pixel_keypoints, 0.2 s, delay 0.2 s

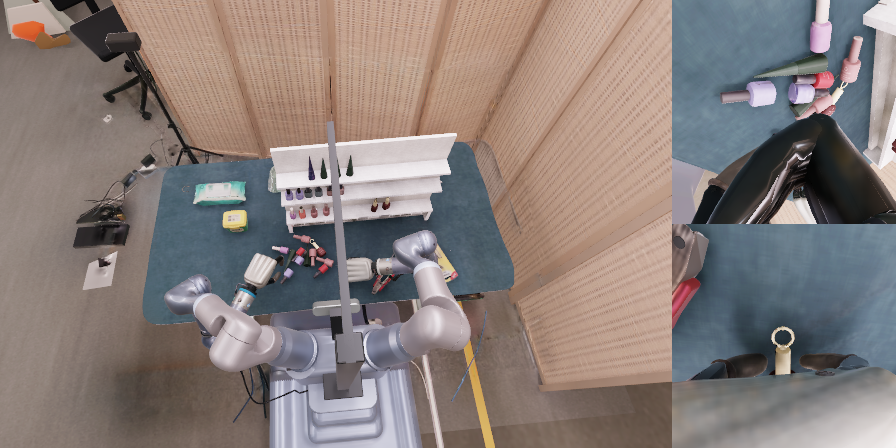R 67 184 1342, -2 35 94, -98 19 -9, 28, tips -12 93 117, -30 119 141, -36 77 107, -45 70 82, -59 66 70. L -195 158 1250, 57 10 82, 27 -96 -6, 21, tips -1 92 113, 17 114 144, 21 79 91, 37 76 80, 50 77 62. Camera 1289, 0 -46 -89

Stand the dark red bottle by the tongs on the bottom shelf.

R520561501521571500516573502t503503493i501492497l500500500 L419567500446557500443577500t500500499i500499500
